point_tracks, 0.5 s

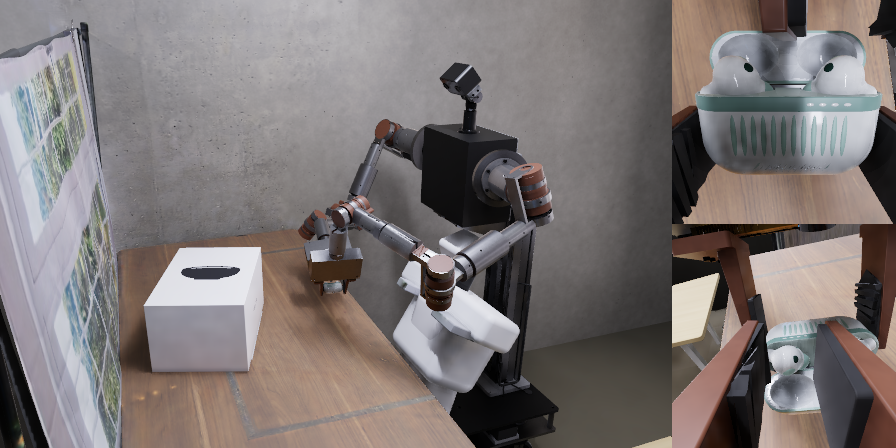R -4 156 1806, 19 63 -75, -98 18 -10, 19. L -9 193 1770, -7 74 67, 98 -6 17, 61. Camera 915, 0 -94 -34
0: (327.7, 249.0, 1.896)
1: (340.9, 274.2, 1.808)
2: (328.4, 276.5, 1.804)
10: (335.9, 260.8, 1.689)
11: (346.4, 287.8, 1.777)
12: (319.4, 290.0, 1.763)

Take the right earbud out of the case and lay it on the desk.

0: (328.6, 251.2, 1.888)
1: (342.2, 276.6, 1.800)
2: (329.2, 279.0, 1.796)
10: (336.0, 258.1, 1.693)
11: (344.3, 285.4, 1.780)
12: (321.2, 287.1, 1.767)
